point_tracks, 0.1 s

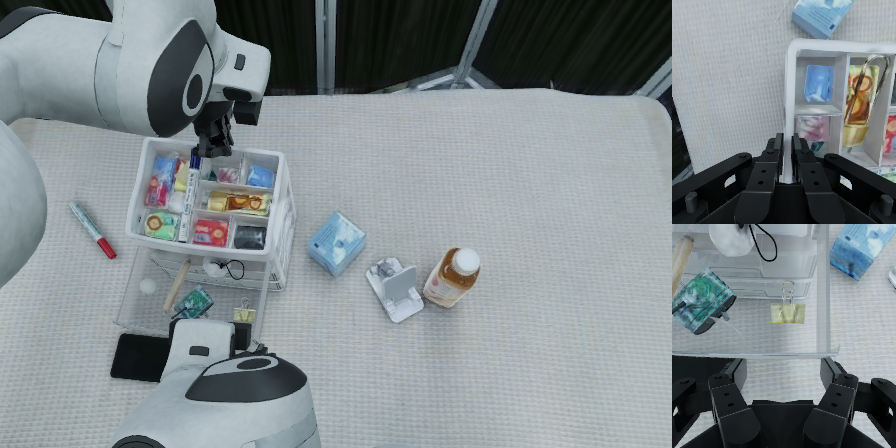R -148 186 721, 3 -5 100, 100 8 -2, 65. L -166 -120 724, -1 36 93, -12 92 -36, 8. Camera 884, 1 -36 -93
0: (212.9, 380.9, 0.602)
1: (207.0, 348.1, 0.722)
2: (264.1, 352.8, 0.720)
10: (203.4, 93.1, 0.612)
11: (221.6, 151.0, 0.719)
12: (225.4, 134.9, 0.729)

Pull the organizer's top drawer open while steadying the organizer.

0: (213.5, 387.3, 0.599)
1: (220.6, 354.2, 0.719)
2: (251.0, 356.7, 0.718)
10: (203.4, 93.1, 0.612)
11: (222.1, 148.9, 0.720)
12: (224.9, 136.9, 0.727)
